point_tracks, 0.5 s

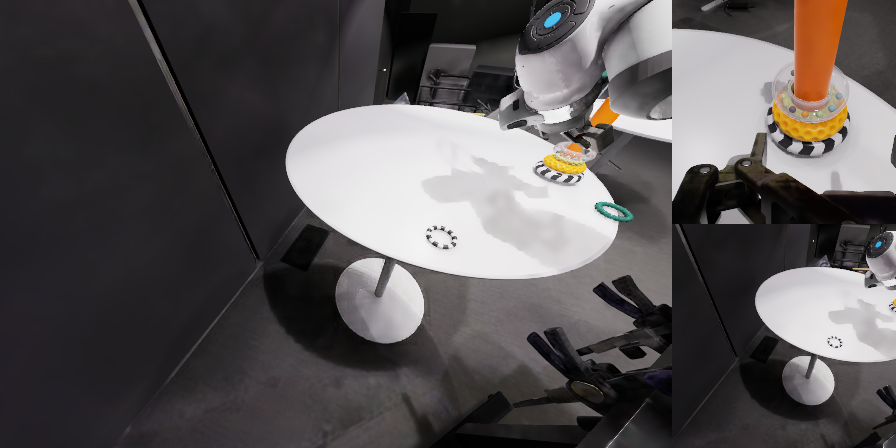R 535 -192 486, 75 18 63, 36 69 -63, 88. Camera 329, 1 -69 -73
0: (562.7, 114.9, 0.410)
1: (543.4, 131.7, 0.520)
2: (592.2, 152.3, 0.452)

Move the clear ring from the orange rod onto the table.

0: (563.9, 116.4, 0.415)
1: (542.0, 132.7, 0.527)
2: (592.2, 151.9, 0.459)
